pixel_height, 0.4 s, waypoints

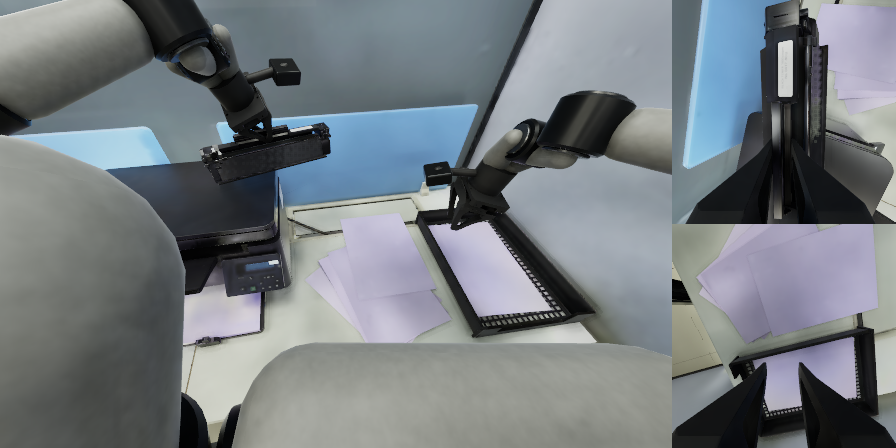R 244 347 345, -21 98 2, 12 1 99, 32. L -142 217 460, 21 88 42, 42 31 -85, 18. Base. Camera 577, 0 72 69, 100 0 0

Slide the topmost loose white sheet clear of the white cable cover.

R455220230499501500501 L266134359500500500482 B515487495
